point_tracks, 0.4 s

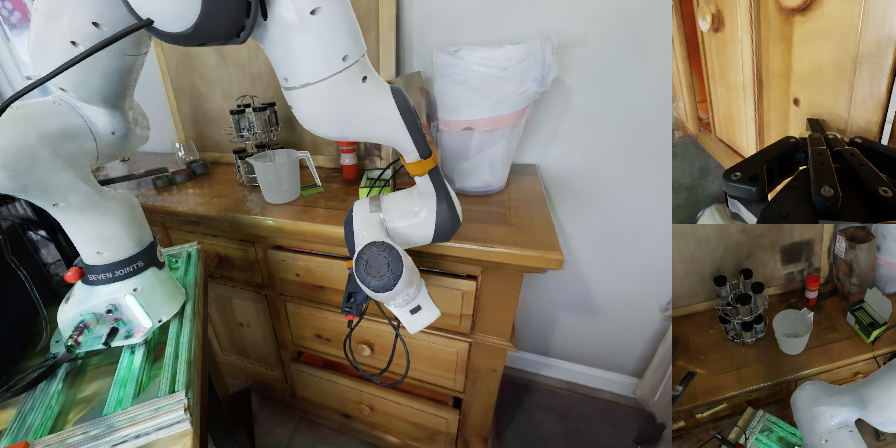R 171 163 756, 32 30 90, 20 -95 24, 0. Camera 344, -9 -88 -46
0: (402.7, 287.9, 0.649)
1: (409.0, 298.6, 0.754)
2: (410.3, 289.8, 0.759)

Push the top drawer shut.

0: (400.8, 296.2, 0.621)
1: (406.8, 316.0, 0.720)
2: (411.2, 288.8, 0.735)
